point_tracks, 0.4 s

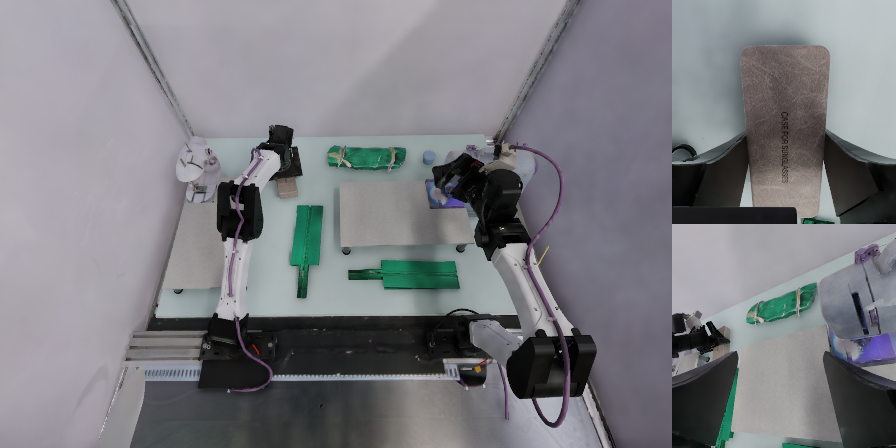R 293 -126 856, -13 -72 68, 87 25 43, 87. L -180 -171 1197, -9 -3 100, 98 -18 8, 67. Camera 958, -2 -51 -86
0: (469.4, 206.9, 0.774)
1: (435.2, 167.9, 0.833)
2: (465.5, 181.0, 0.878)
10: (283.3, 171.9, 1.078)
11: (297.7, 174.0, 1.201)
12: (273.4, 178.1, 1.193)

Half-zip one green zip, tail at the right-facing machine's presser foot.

0: (469.4, 206.9, 0.774)
1: (445.6, 172.3, 0.848)
2: (455.9, 176.8, 0.863)
10: (283.4, 171.8, 1.078)
11: (299.3, 173.5, 1.203)
12: (271.1, 178.2, 1.193)
